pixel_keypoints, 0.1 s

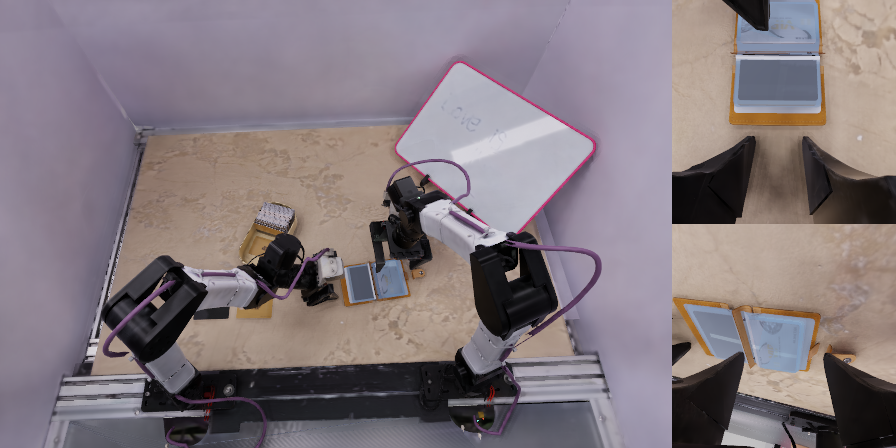R 144 99 961, -17 41 90, 98 -5 21, 83. L -6 151 960, 85 14 51, 14 87 -47, 50. Camera 938, -2 -47 -88

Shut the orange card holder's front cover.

R565529504533558509574553500 L450586494497608493494572489
